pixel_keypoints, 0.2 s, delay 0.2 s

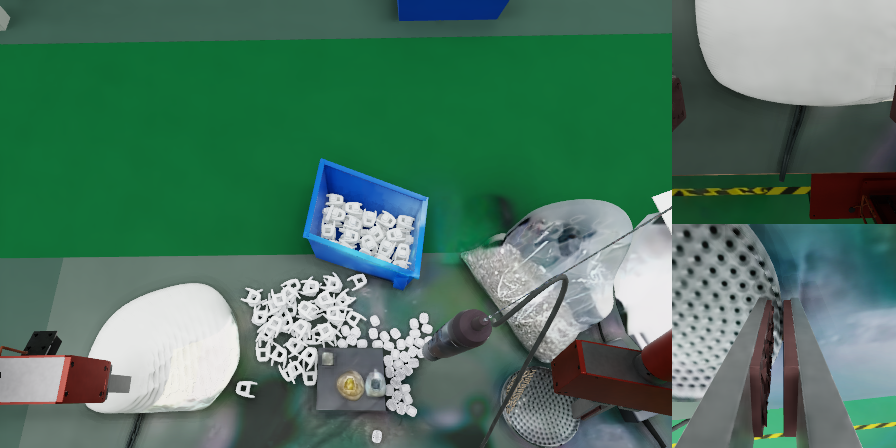R 358 271 649, -4 61 79, 98 17 -8, 4. L -322 206 570, 4 36 93, 100 -3 -4, 94. Camera 739, -1 -38 -92

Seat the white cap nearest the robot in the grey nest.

R794732485735770488761778486 L235749492311759490272742496
